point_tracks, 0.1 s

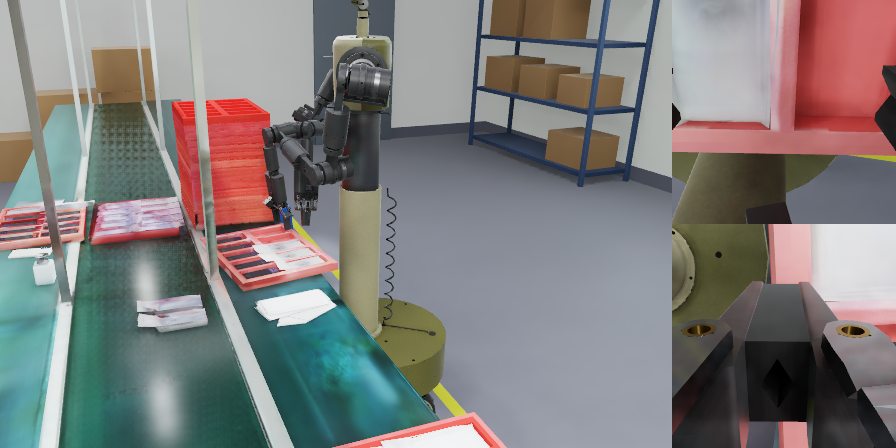R -113 -9 2228, -2 100 6, -89 1 -47, 0. L -195 6 2188, 12 91 41, -50 -30 81, 74. Base. Camera 849, 0 -94 -34
0: (306.2, 189.4, 2.221)
1: (308.0, 221.6, 2.232)
2: (303.1, 221.6, 2.223)
10: (277.6, 195.3, 2.139)
11: (277.3, 221.8, 2.226)
12: (288.3, 229.5, 2.150)
base: (0.000, 0.000, 0.000)

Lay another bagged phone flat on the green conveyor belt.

0: (306.2, 189.5, 2.221)
1: (308.0, 221.7, 2.233)
2: (303.2, 221.7, 2.223)
10: (277.6, 195.3, 2.139)
11: (277.2, 221.7, 2.227)
12: (288.5, 229.6, 2.149)
base: (-0.002, 0.009, -0.005)
